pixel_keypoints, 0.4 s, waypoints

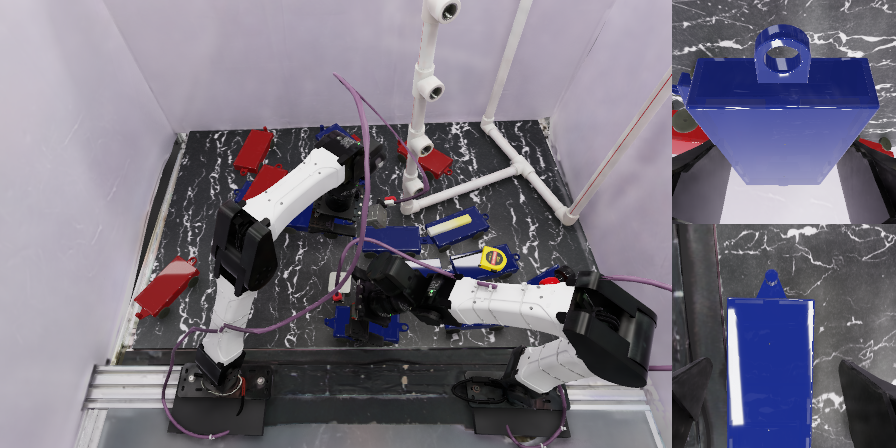R 45 196 888, -69 29 66, 9 -87 48, 91. L -41 -17 939, -13 44 89, -15 88 -45, 71. Camera 939, -5 -53 -84

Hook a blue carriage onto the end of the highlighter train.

R564622500519676498522597502 L494476584492534577490492570
